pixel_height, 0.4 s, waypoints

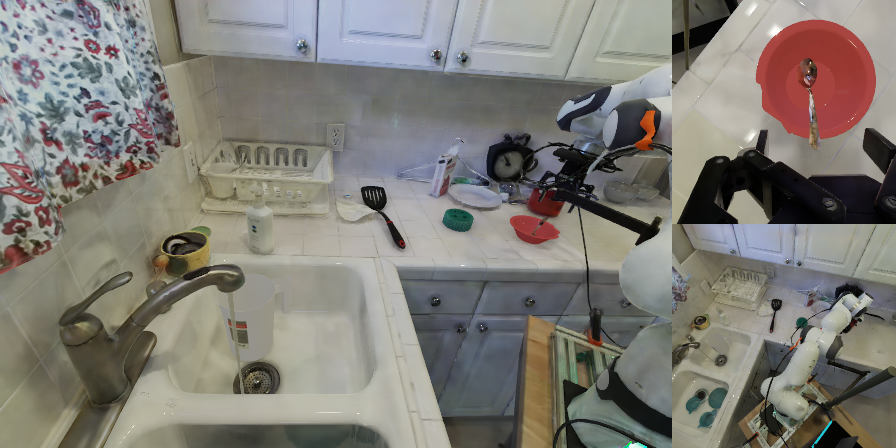R 752 465 956, -27 94 -22, -65 -2 76, 88. Camera 569, 3 51 86, 100 -6 0

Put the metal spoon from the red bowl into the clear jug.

R553208097499502498500
